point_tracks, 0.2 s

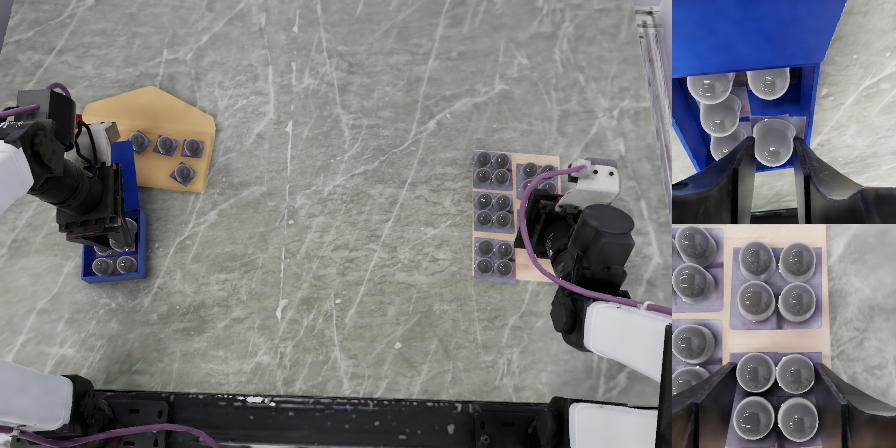R 313 -13 863, 7 -62 78, 100 9 -1, 50. L -315 19 820, 12 25 96, 99 -14 -9, 23. Camera 833, 1 -33 -94
0: (562.3, 270.1, 0.769)
1: (520.0, 213.3, 0.863)
2: (566.4, 217.6, 0.862)
10: (68.4, 214.6, 0.704)
11: (130.8, 235.2, 0.818)
12: (102.1, 239.3, 0.822)

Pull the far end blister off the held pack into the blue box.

0: (561.0, 270.2, 0.773)
1: (521.6, 212.4, 0.865)
2: (564.4, 216.2, 0.864)
10: (75.0, 216.7, 0.721)
11: (132.8, 237.8, 0.834)
12: (109.1, 241.2, 0.838)
